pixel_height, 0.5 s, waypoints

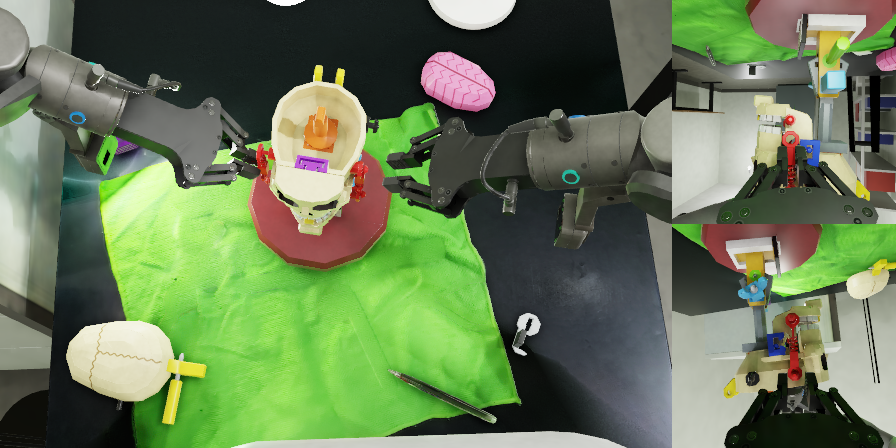R 58 680 268, -82 56 13, -19 -6 -98, 17. L -84 721 293, 84 50 -19, 20 3 98, 8. Camera 891, 0 95 31, 100 0 0

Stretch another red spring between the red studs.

R397173210500500500499 L253165172500500500492
